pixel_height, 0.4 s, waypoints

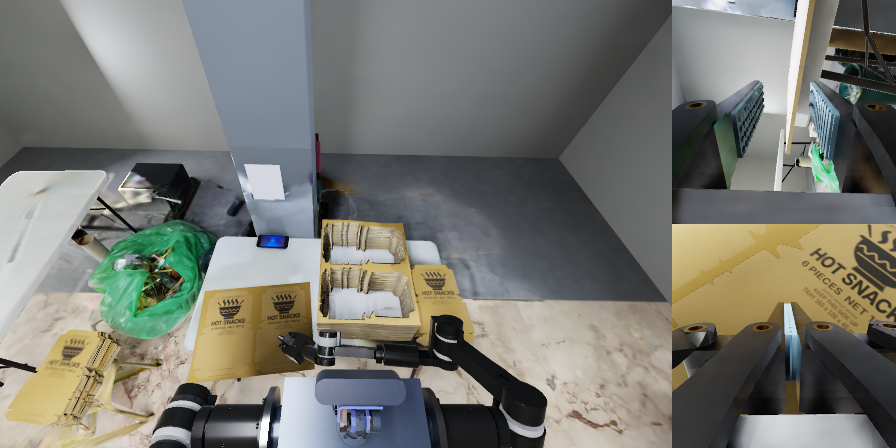R -198 1251 377, -56 72 41, 57 -3 82, 0. L -473 1291 184, -14 0 99, 11 99 1, 35. Camera 1305, 2 78 63, 100 -3 0

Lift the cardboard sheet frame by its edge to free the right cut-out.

R281338054502499500500 L206393010500500505501
